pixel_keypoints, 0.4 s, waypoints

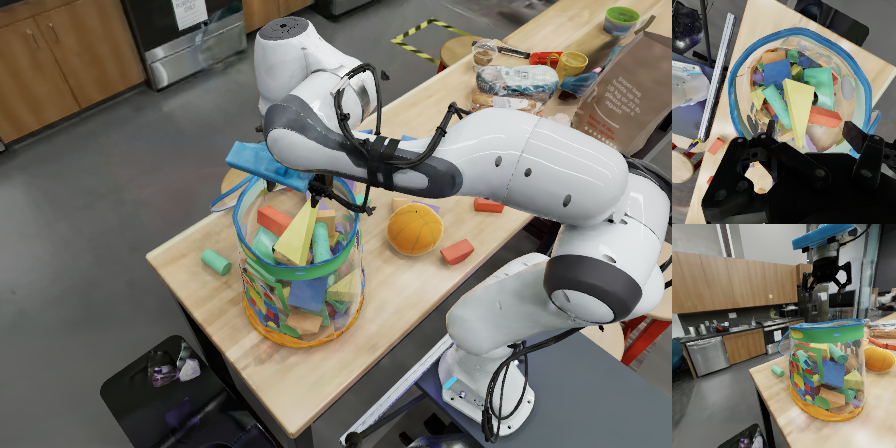R -80 -50 901, -3 62 78, -91 -34 24, 84. Camera 1031, 0 -62 -79

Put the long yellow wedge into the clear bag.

R454383507484468505433440508
